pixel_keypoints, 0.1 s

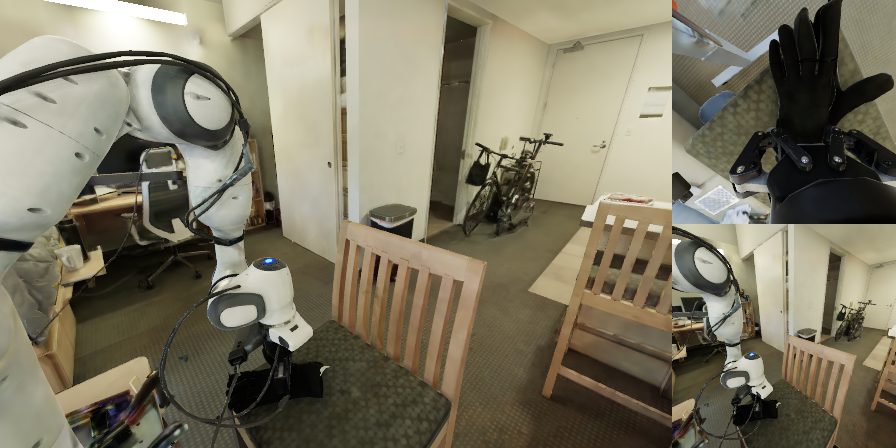R -127 408 698, 3 94 33, -10 -33 94, 68. Camera 658, -3 -94 -34

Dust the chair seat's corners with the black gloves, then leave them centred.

R448690444451762474454734425
